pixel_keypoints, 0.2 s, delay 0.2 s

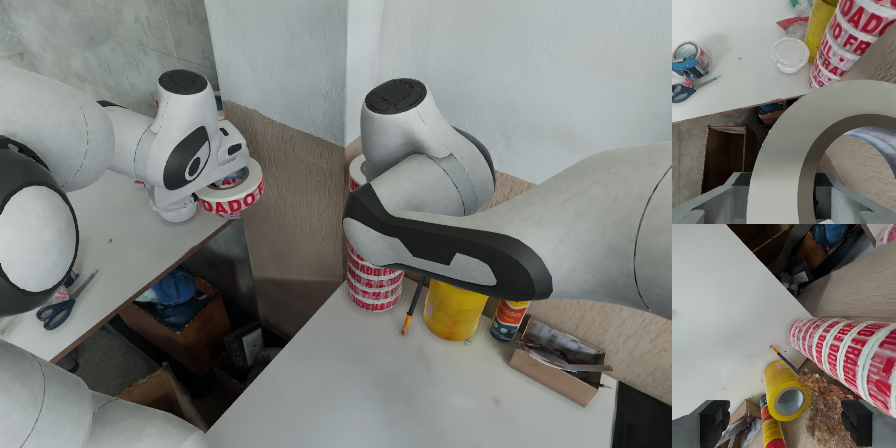R 104 5 720, 14 53 84, -12 -83 54, 77. L -268 -67 880, -15 51 84, 76 -49 43, 36. Camera 873, 0 -75 -66

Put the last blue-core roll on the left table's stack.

R556561572585613585551548564 L312317540330378527321384545
